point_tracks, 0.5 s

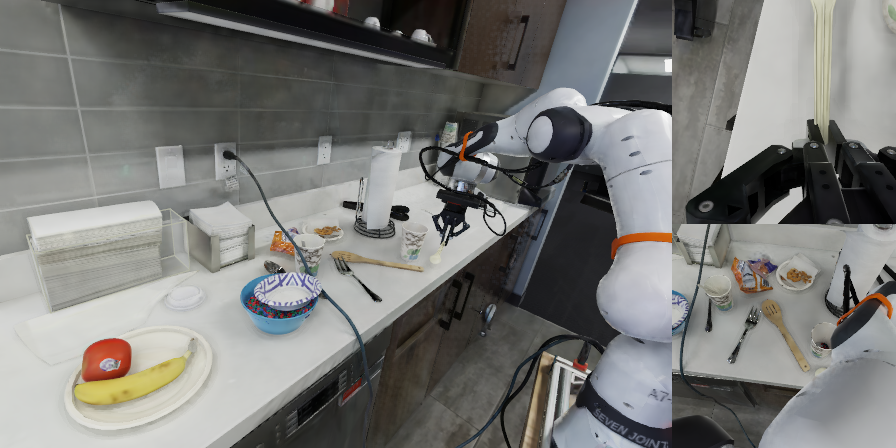R 380 64 1175, -23 96 18, -87 -29 40, 9. Camera 532, 11 -91 -40
0: (454.7, 209.2, 1.153)
1: (448.7, 243.4, 1.169)
2: (440.4, 240.9, 1.181)

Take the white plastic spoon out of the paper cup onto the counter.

0: (452.3, 215.2, 1.176)
1: (450.3, 250.0, 1.185)
2: (434.9, 245.2, 1.208)
